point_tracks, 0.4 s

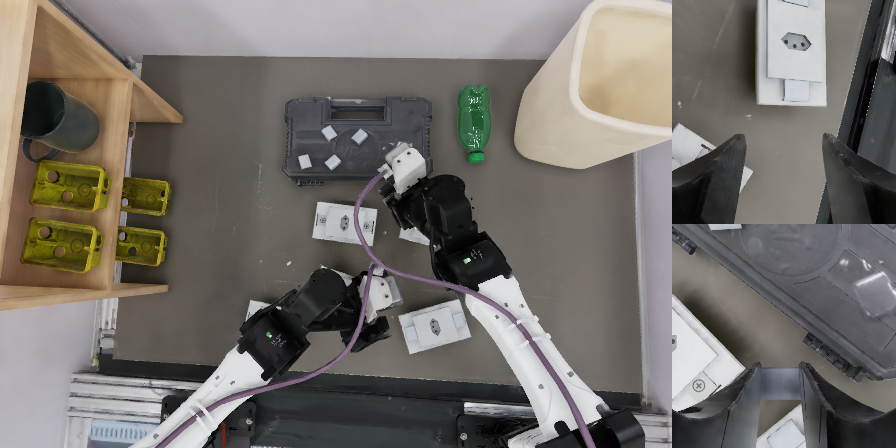R 108 -61 745, -45 -55 70, 79 -61 3, 26. L 83 170 711, 87 8 48, 23 81 -54, 50. Camera 861, -6 -11 -99
0: (433.2, 227.4, 0.661)
1: (383.9, 199.1, 0.745)
2: (403.2, 184.3, 0.746)
10: (322.6, 321.8, 0.653)
11: (387.9, 337.8, 0.692)
12: (376.6, 301.0, 0.730)

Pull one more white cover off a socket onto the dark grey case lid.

0: (438.2, 192.9, 0.667)
1: (403.9, 160.1, 0.755)
2: (413.4, 155.7, 0.755)
10: (353.0, 343.2, 0.653)
11: (412.0, 346.7, 0.711)
12: (399.0, 308.4, 0.732)
